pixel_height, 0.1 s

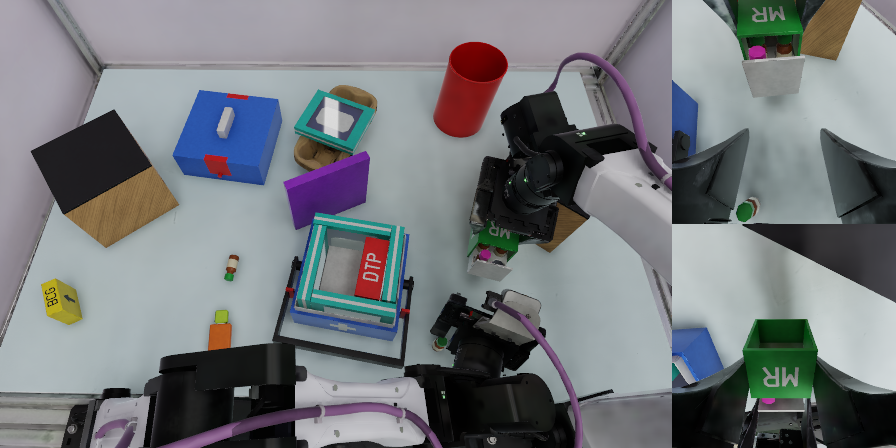R 246 595 290, 7 95 29, 96 2 -27, 60. L 214 629 174, 38 25 89, 92 -1 -39, 74. Camera 707, -1 89 45, 100 1 0

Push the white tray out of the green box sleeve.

R499228111501503498459 L484303088509490499499
